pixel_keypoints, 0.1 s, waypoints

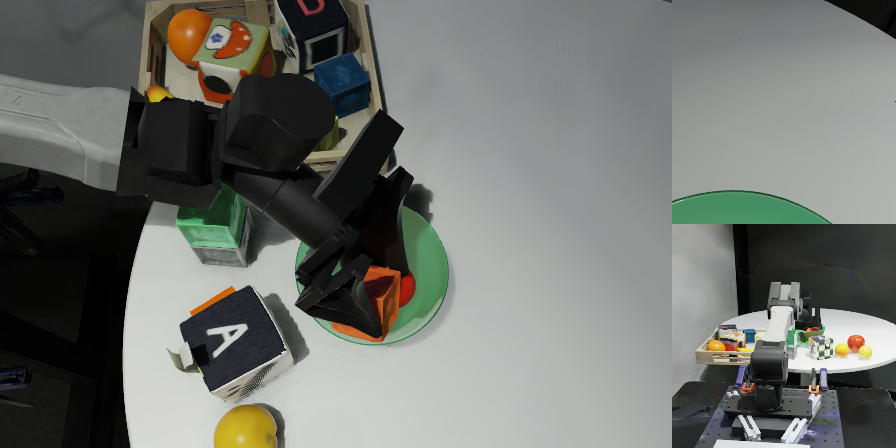R 47 72 490, 79 60 14, -41 68 -60, 74. Camera 543, -1 -43 -90

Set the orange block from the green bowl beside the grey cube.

R449502500556578475538640525
